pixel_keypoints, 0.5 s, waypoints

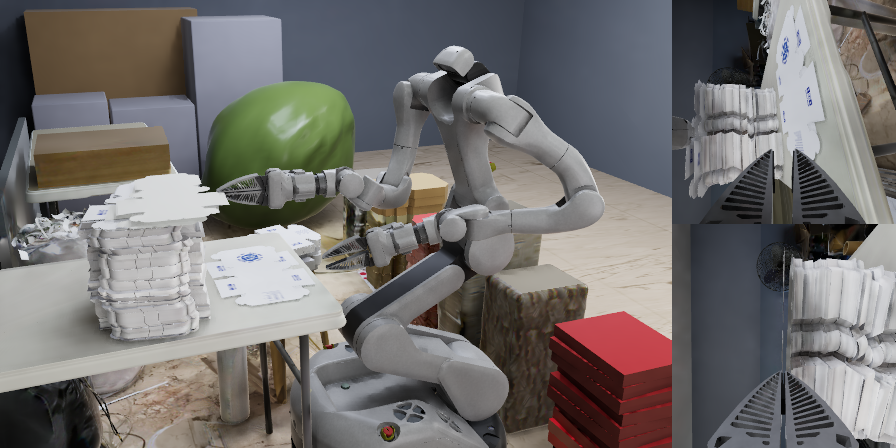R -290 -81 1757, -96 9 -26, 0 94 35, 1. L -18 98 1838, -95 29 10, 31 90 32, 24. Camera 814, 0 -94 -34

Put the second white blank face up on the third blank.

R433447499387450500387457499 L537536502497567503491542502
